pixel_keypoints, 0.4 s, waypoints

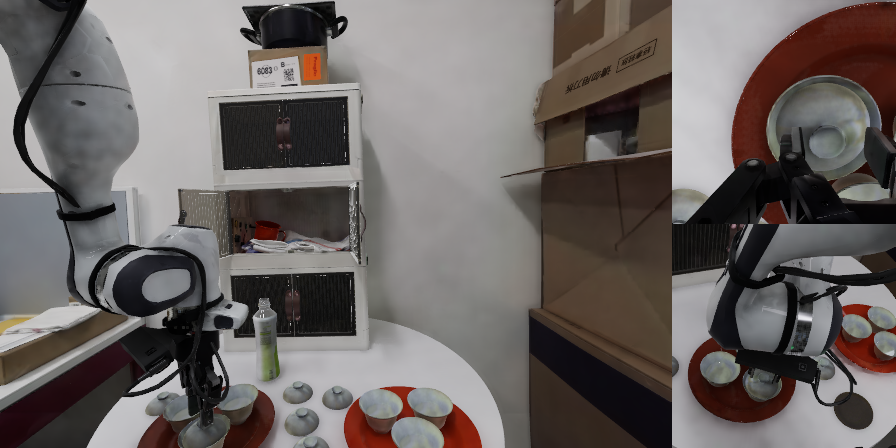R -245 346 526, 4 100 6, -75 -1 66, 45. Camera 459, -4 -100 -6

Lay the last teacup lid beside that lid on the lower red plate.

R363694500377802498360776504
